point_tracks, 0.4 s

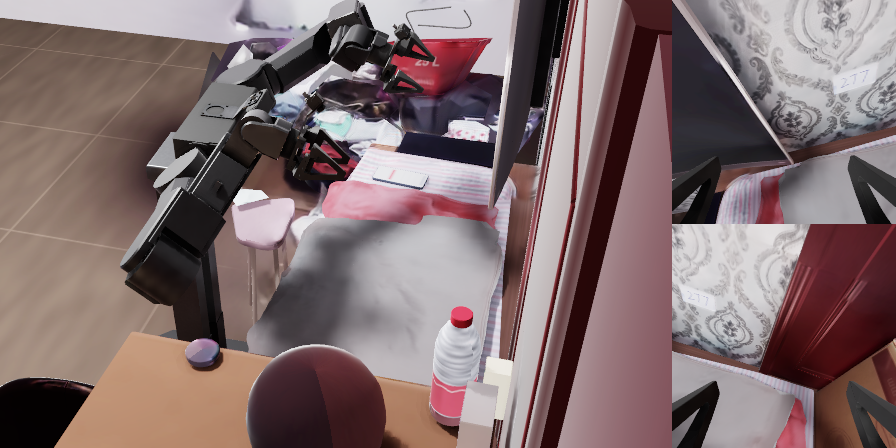R 9 -106 1562, 92 40 6, -8 33 -94, 99. L 205 -350 1988, 91 41 7, -31 79 -52, 99. Base. Camera 1478, 0 -80 -61
0: (280.4, 139.4, 1.555)
1: (343.3, 157.4, 1.618)
2: (338.4, 174.8, 1.505)
10: (377.3, 51.5, 1.980)
11: (417.4, 91.4, 1.957)
12: (430.9, 55.4, 2.020)
base: (0.000, 0.000, 0.000)

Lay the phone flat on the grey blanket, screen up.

0: (280.4, 139.4, 1.555)
1: (343.3, 157.5, 1.617)
2: (338.4, 174.7, 1.506)
10: (377.3, 51.5, 1.980)
11: (417.5, 91.4, 1.957)
12: (430.9, 55.4, 2.020)
base: (0.019, 0.000, 0.001)
